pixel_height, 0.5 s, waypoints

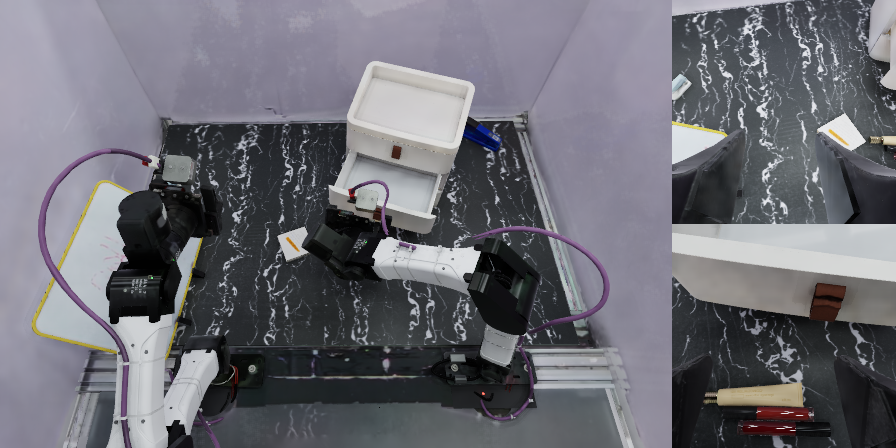R 46 845 479, 19 41 89, 98 0 -21, 90. L -257 652 427, 13 31 94, 99 1 -14, 54. Camera 975, -1 87 50, 100 1 0

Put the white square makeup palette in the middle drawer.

R306233088466445495501 L204201323500500500501
